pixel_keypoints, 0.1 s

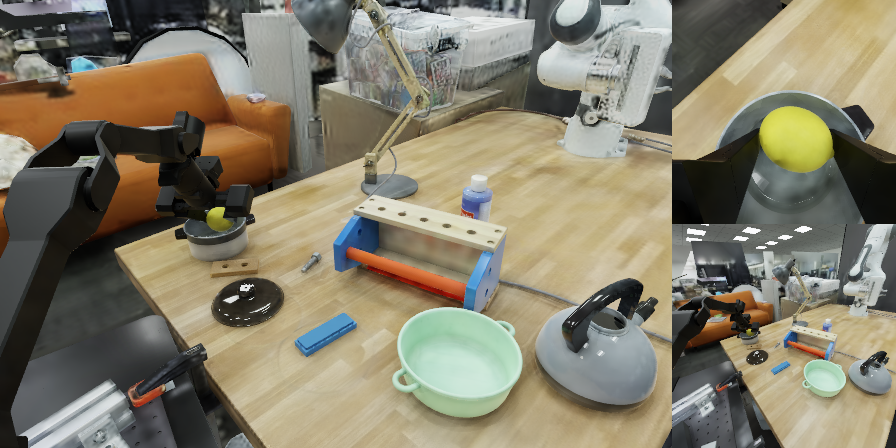R -243 -11 881, 15 47 87, 98 2 -18, 57. Camera 471, -5 -87 -49

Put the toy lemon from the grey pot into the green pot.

R356439489366488490398487491
